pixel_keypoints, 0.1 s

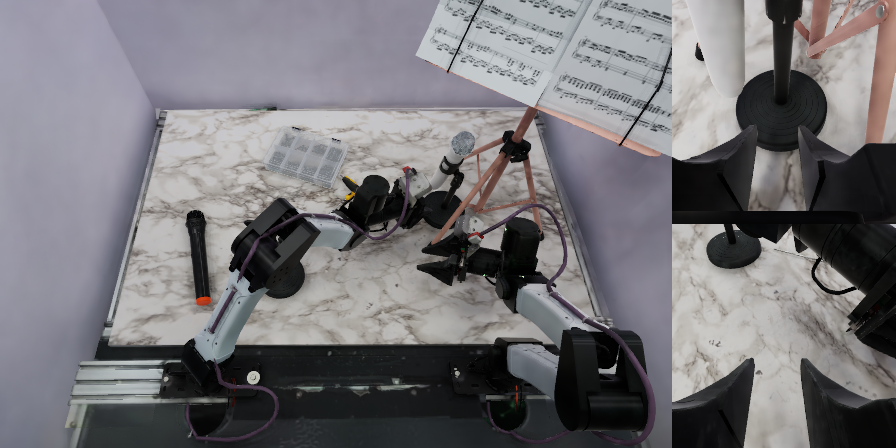R 193 74 933, -94 -18 30, 32 -82 48, 40. L 216 -47 1049, 90 -26 36, 41 80 -43, 34. Camera 963, 0 -50 -87

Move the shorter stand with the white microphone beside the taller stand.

R646569500585567502591535498 L548490505595481503586459499
